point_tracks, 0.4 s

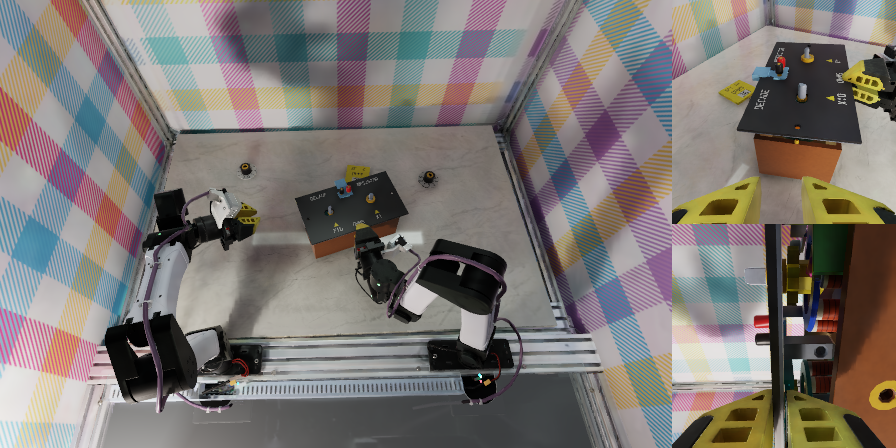R 63 12 951, -26 -82 50, 3 52 86, 5. L -194 -17 871, 83 -25 49, 49 75 -44, 19. Camera 959, -1 -49 -87
0: (374.8, 269.8, 0.890)
1: (360.5, 226.1, 0.940)
2: (360.2, 231.0, 0.961)
10: (202.6, 230.0, 0.812)
11: (257.3, 223.0, 0.862)
12: (250.8, 210.6, 0.879)

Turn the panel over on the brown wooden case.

0: (373.6, 271.9, 0.895)
1: (359.0, 228.8, 0.947)
2: (358.7, 232.7, 0.964)
